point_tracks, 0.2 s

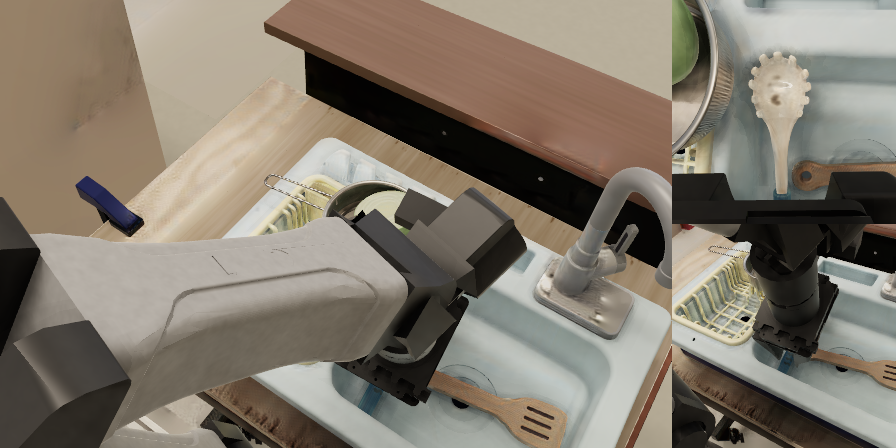R 41 144 620, 10 26 96, 87 44 -21, 25. Camera 629, 0 -59 -80
0: (375.0, 375.1, 0.505)
1: (359.1, 368.7, 0.625)
2: (403.0, 393.2, 0.615)

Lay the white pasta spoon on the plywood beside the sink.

0: (374.8, 374.7, 0.505)
1: (359.3, 368.5, 0.625)
2: (402.4, 392.4, 0.616)
